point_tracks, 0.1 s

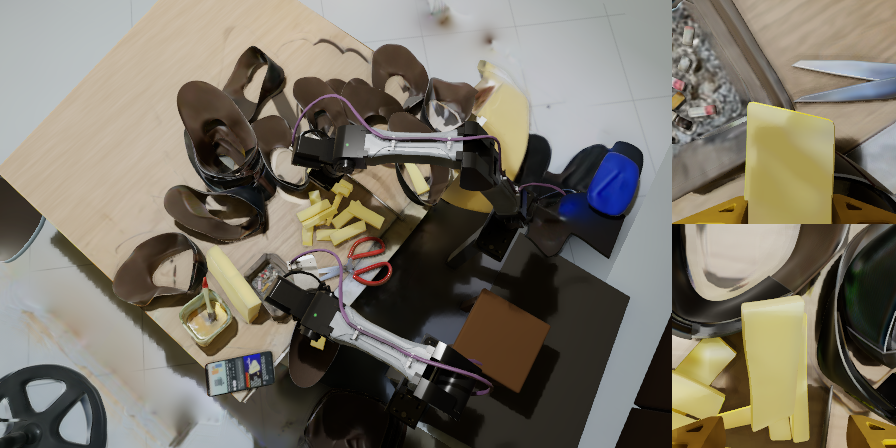R -22 -133 1207, -19 -1 98, 55 -83 10, 45. L -61 160 1138, -11 -8 99, 96 -25 9, 26. Camera 1251, 0 -26 -97
0: (336.2, 163.0, 1.089)
1: (319.2, 179.8, 1.204)
2: (334.1, 157.6, 1.210)
10: (312.8, 307.5, 1.019)
11: (318.9, 292.2, 1.140)
12: (299.4, 297.4, 1.136)

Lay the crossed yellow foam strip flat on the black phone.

0: (334.4, 167.7, 1.107)
1: (319.1, 182.3, 1.223)
2: (334.2, 160.0, 1.227)
10: (302.6, 325.2, 0.999)
11: (305.5, 304.2, 1.119)
12: (288.4, 310.0, 1.114)
